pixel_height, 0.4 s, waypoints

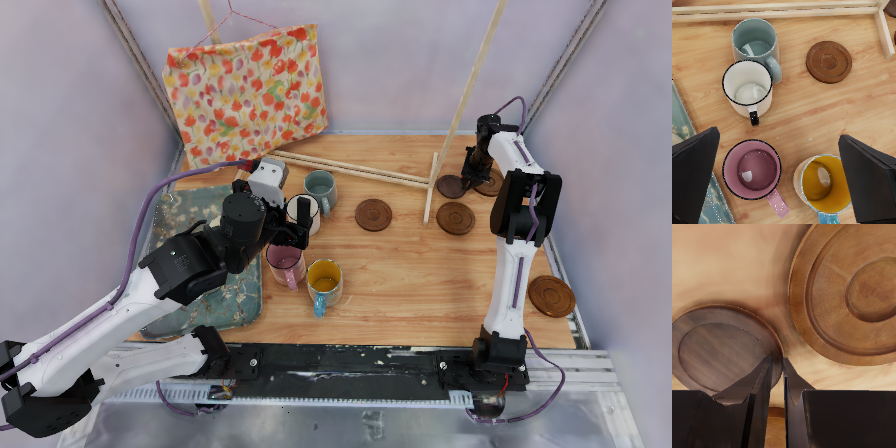R 388 833 630, 9 95 30, 94 2 -35, 10. L -104 557 358, 35 39 85, 93 -4 -36, 90. Camera 856, -1 86 51, 100 2 0

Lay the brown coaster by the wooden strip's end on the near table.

R477173093497500499490 L286202266490516506500
